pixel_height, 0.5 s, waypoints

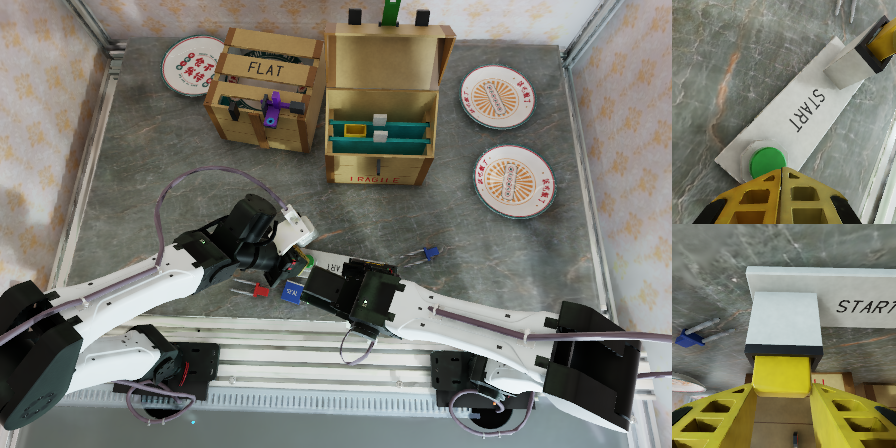R 63 759 166, 13 83 54, -98 3 19, 33. L -73 790 190, 63 77 9, 51 -33 -79, 0. Camera 844, -1 95 32, 100 1 0

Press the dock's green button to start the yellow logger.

R372270080501494501467 L303257043505501498500
